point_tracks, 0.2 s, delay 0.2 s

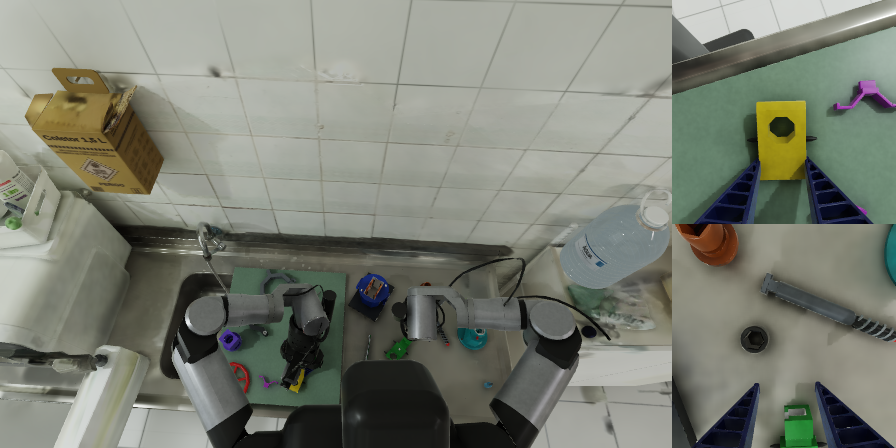R 245 310 1114, 20 31 93, 70 63 -35, 48. L -109 433 1066, -16 83 53, -94 -29 17, 38. Camera 1170, -1 -48 -88
0: (416.6, 323.2, 1.002)
1: (407.7, 317.2, 1.126)
2: (425.0, 333.5, 1.102)
10: (303.5, 345.3, 1.002)
11: (289.7, 368.4, 1.071)
12: (307.9, 375.6, 1.061)

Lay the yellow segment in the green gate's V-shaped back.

0: (421.3, 322.9, 1.002)
1: (411.4, 317.0, 1.126)
2: (428.9, 333.4, 1.102)
10: (303.0, 344.6, 0.997)
11: (295.1, 370.3, 1.063)
12: (301.4, 372.8, 1.059)
